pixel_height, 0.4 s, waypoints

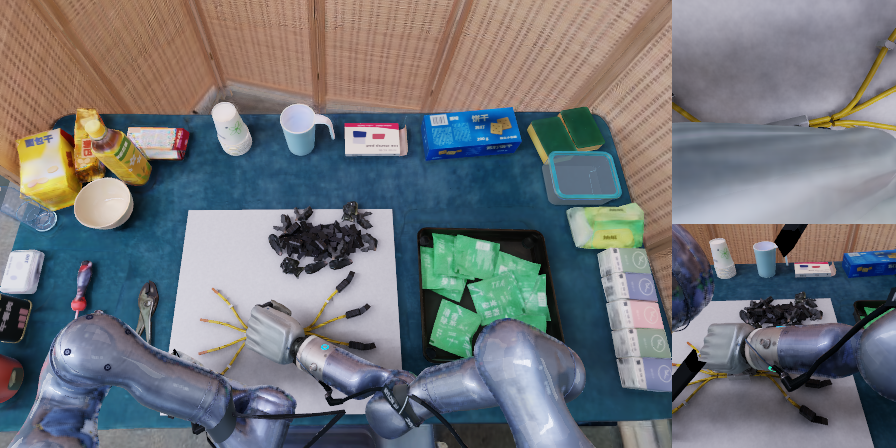R -112 813 95, -1 100 1, -98 -1 19, 10, tips -21 94 110, -38 109 135, -48 81 99, -53 75 77, -67 75 62. L -270 779 -27, -1 90 -44, -72 29 62, 14, tips -2 92 115, 16 109 143, 21 86 90, 34 80 75, 51 84 68. Camera 840, 0 93 37, 100 0 0

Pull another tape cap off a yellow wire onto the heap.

R280331027500500500499t500500501i500500500 L212323075499552500491t500500500
